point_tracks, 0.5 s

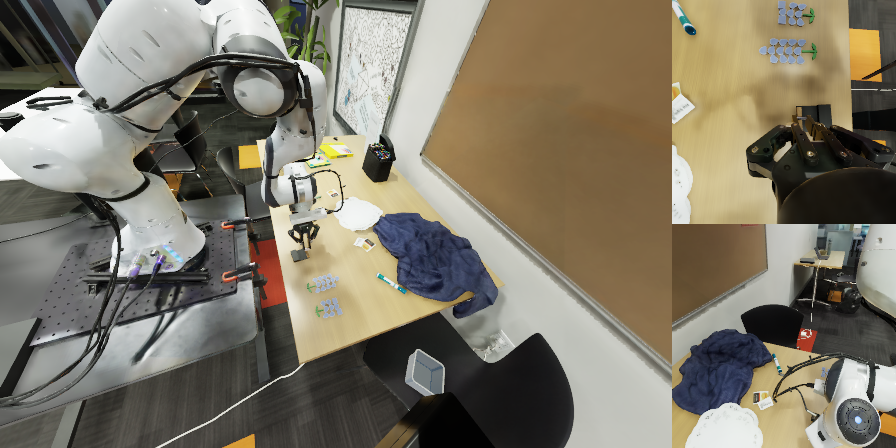R -126 95 875, 8 92 38, -92 22 -32, 21. Camera 754, 10 -68 -73
0: (302.5, 220.3, 0.829)
1: (311.1, 245.1, 0.882)
2: (301.9, 247.4, 0.869)

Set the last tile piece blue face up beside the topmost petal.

0: (302.2, 219.0, 0.819)
1: (308.4, 245.0, 0.866)
2: (303.8, 246.2, 0.860)
